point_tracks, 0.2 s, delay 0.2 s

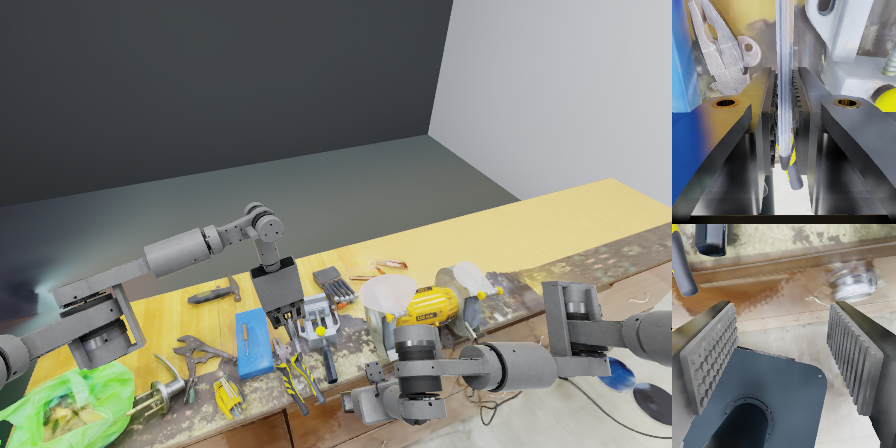R 64 336 632, -9 43 90, 98 -14 17, 47. L -104 260 773, 15 86 49, 92 -30 24, 7. Base. Camera 761, 0 -77 -64
0: (381.7, 397.7, 0.524)
1: (351.8, 398.3, 0.626)
2: (384.6, 390.6, 0.637)
10: (281.2, 294.3, 0.714)
11: (298.3, 329.5, 0.776)
12: (287.6, 333.7, 0.769)
base: (0.000, 0.000, 0.000)

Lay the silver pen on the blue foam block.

0: (381.8, 397.7, 0.524)
1: (351.3, 398.5, 0.626)
2: (385.3, 390.5, 0.637)
10: (246.2, 288.7, 0.719)
11: (265.1, 324.7, 0.779)
12: (255.3, 327.8, 0.775)
base: (0.000, 0.000, -0.001)
